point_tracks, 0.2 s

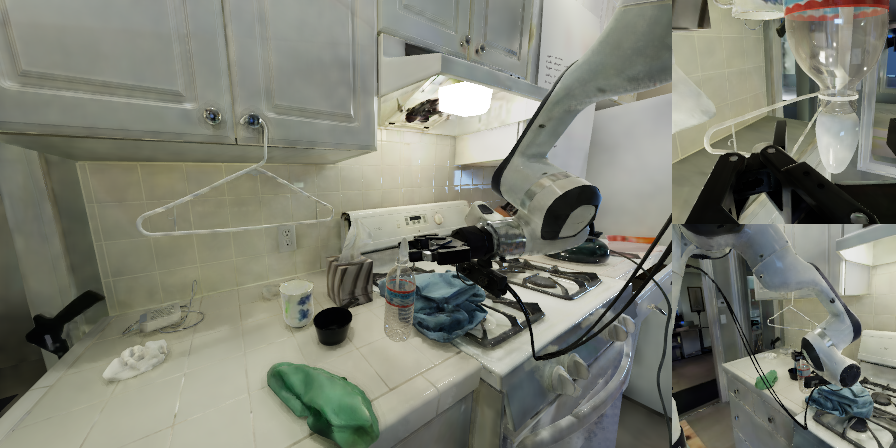R 148 59 465, -99 14 4, -2 17 -99, 75. Camera 350, -4 -99 -16
0: (461.4, 244.0, 0.460)
1: (398.9, 245.5, 0.511)
2: (412.1, 258.5, 0.418)

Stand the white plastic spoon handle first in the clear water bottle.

0: (466.5, 242.6, 0.458)
1: (403.3, 244.4, 0.510)
2: (417.5, 256.9, 0.417)
